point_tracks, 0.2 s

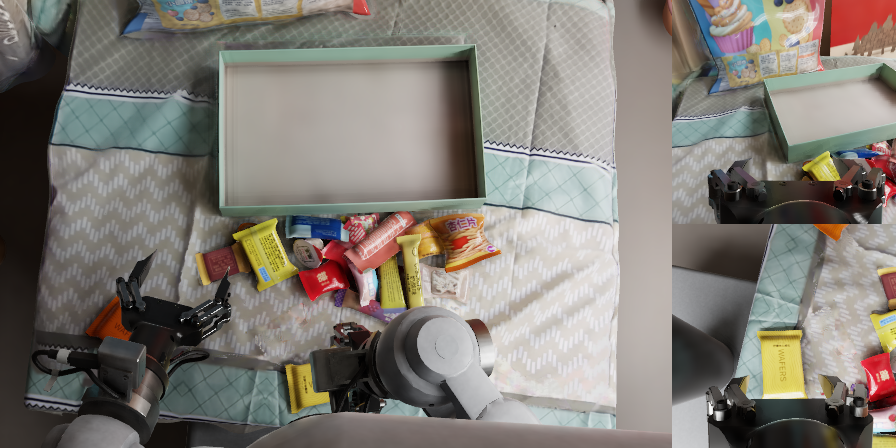R 3 193 1097, -28 23 93, -14 -97 20, 76. L -173 46 1048, 19 -62 76, 97 23 -6, 88. Camera 1176, 0 -21 -98
0: (367.8, 370.3, 0.985)
1: (343.7, 416.7, 1.088)
2: (332.6, 339.6, 1.107)
10: (156.6, 334.9, 0.957)
11: (234.8, 273.1, 1.045)
12: (148.2, 252.4, 1.051)

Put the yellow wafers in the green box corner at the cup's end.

0: (365.6, 369.1, 0.993)
1: (343.6, 416.6, 1.094)
2: (329.3, 341.2, 1.114)
